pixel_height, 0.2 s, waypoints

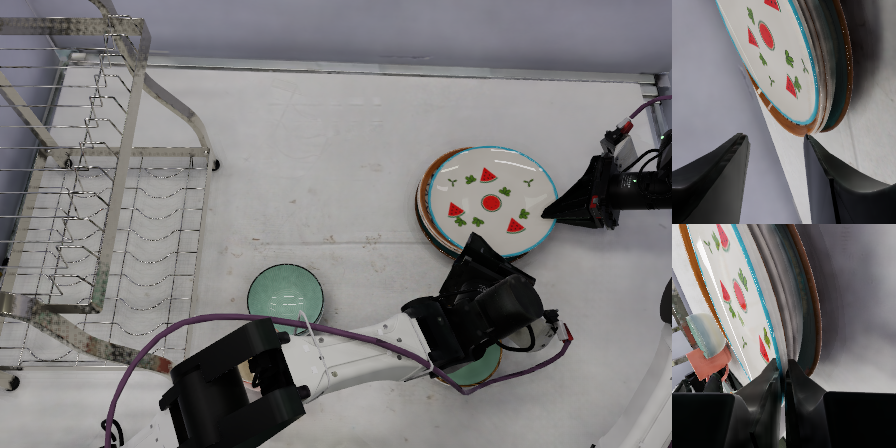R 355 845 430, -74 60 29, 57 80 -19, 3. L 209 799 339, 42 53 74, -28 85 -45, 40. Camera 908, 1 90 43, 100 -1 0

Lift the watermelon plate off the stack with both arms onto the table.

R557206087500505509497 L473253108500500500499
